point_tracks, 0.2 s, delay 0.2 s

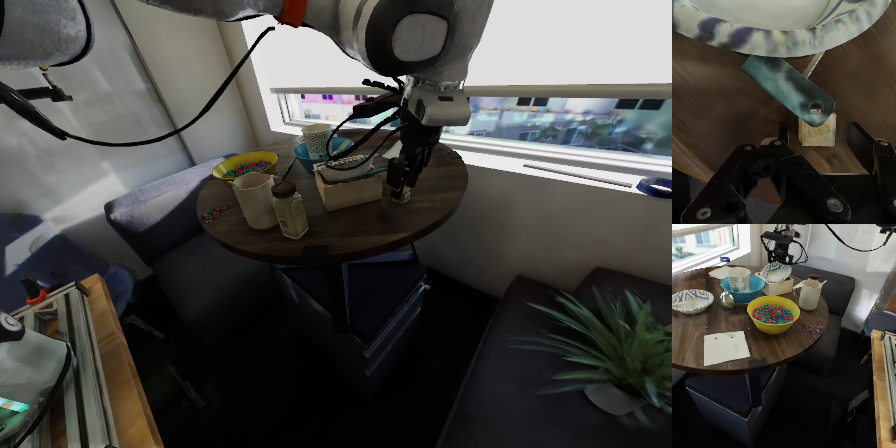R 147 -77 519, -4 70 71, 69 -50 53, 59. Camera 301, -11 -79 -60
0: (419.1, 136.2, 0.433)
1: (393.1, 196.8, 0.498)
2: (412.5, 181.6, 0.540)

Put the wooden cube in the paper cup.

0: (416.9, 136.2, 0.435)
1: (391.6, 196.7, 0.500)
2: (411.0, 181.5, 0.541)
